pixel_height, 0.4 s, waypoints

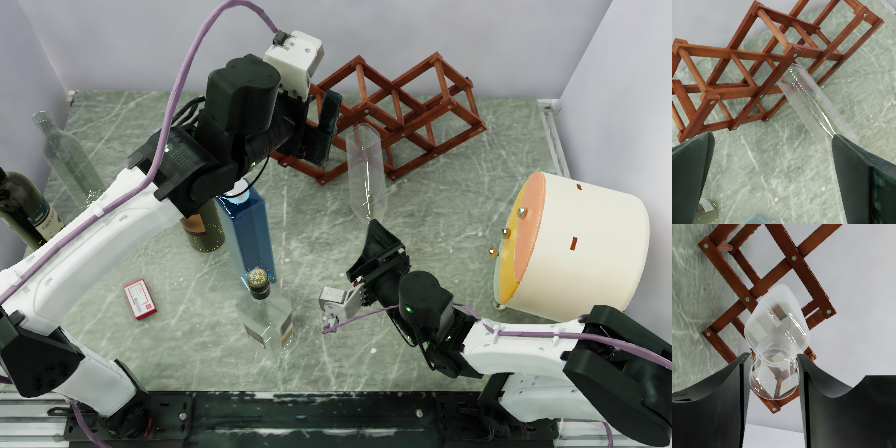R 86 787 449, -54 15 83, -14 -99 9, 30. L -27 575 522, 44 33 83, 88 2 -47, 87. Camera 949, 3 86 51, 100 -3 0

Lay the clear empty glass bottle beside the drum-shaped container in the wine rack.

R370232170501500502470 L304115374
